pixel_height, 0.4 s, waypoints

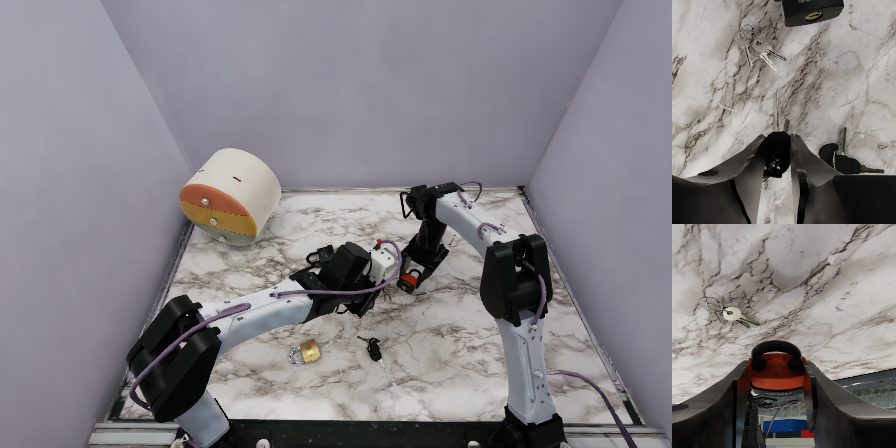R 171 748 466, -11 98 -15, 78 -1 -62, 43. L 52 727 395, 57 70 43, 64 -4 -77, 21. Camera 824, -3 75 66, 100 3 0

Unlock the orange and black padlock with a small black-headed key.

R409275082499521504457 L377292112505502497479
